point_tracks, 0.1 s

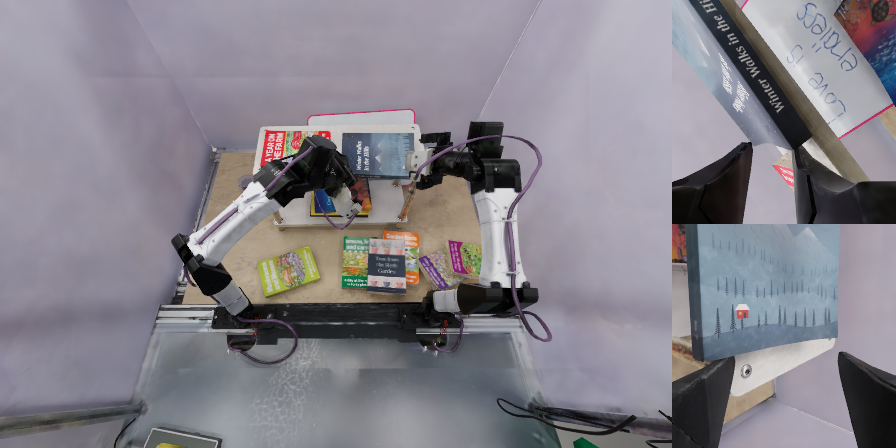R 227 -183 743, -62 -29 73, -1 -92 -38, 79. L 17 -162 753, 59 -20 79, -59 56 58, 31. Camera 952, -1 -49 -87
0: (462.4, 161.9, 0.656)
1: (418.1, 174.4, 0.762)
2: (421.8, 137.4, 0.725)
10: (314.0, 166.2, 0.658)
11: (336.8, 171.1, 0.767)
12: (348.1, 158.2, 0.738)

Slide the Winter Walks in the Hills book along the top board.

0: (458.6, 166.2, 0.648)
1: (411.1, 179.9, 0.743)
2: (414.1, 142.0, 0.707)
10: (321.2, 171.3, 0.650)
11: (347.9, 176.8, 0.753)
12: (359.2, 164.1, 0.720)
